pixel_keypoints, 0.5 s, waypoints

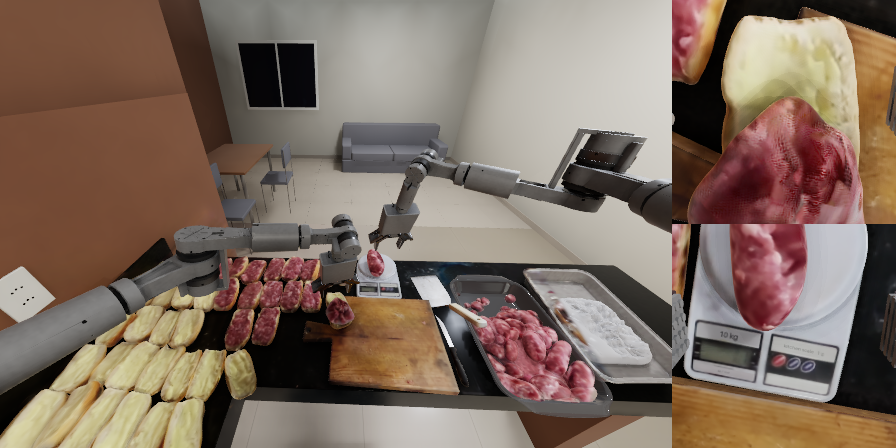R 177 78 795, -3 61 79, 99 -7 10, 73. L -4 225 750, -6 70 71, 97 -14 22, 78. Base. Camera 695, 0 -83 -55

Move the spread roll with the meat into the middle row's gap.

R559502500537535499564532500 L503597513516618513484629510 B500500500
